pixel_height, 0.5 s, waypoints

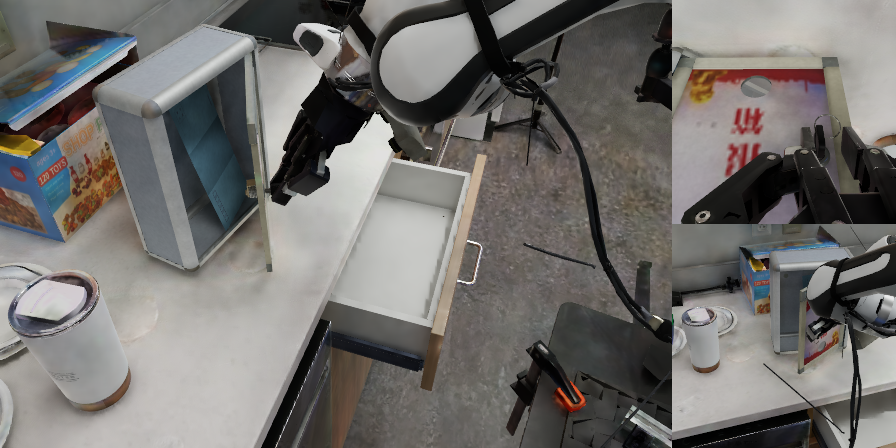R -71 467 566, -54 84 -6, 12 1 -99, 27. Camera 808, 0 68 73, 100 0 0

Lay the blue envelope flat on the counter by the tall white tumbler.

R285188341502500499499
